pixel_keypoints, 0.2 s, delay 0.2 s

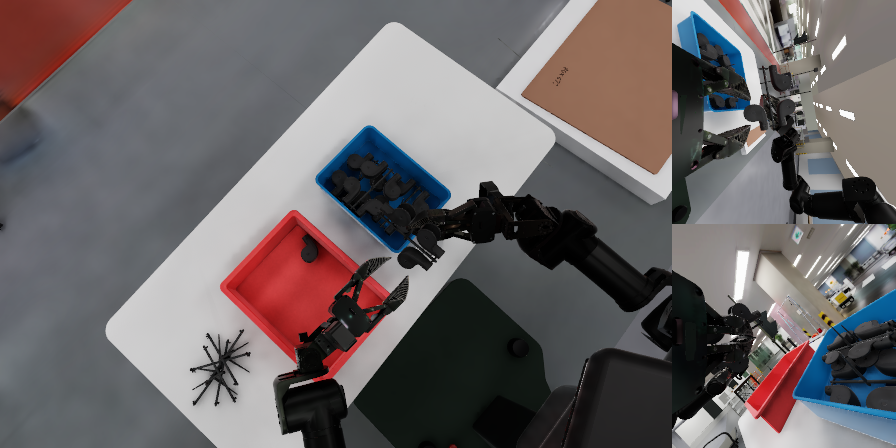R 160 8 889, -99 11 8, 13 84 53, 3. L 127 93 881, 72 -65 24, 67 74 -3, 51. Camera 1098, -2 -23 -97

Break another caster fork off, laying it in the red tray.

R633496500575501502576510498 L531611507581569507561535506
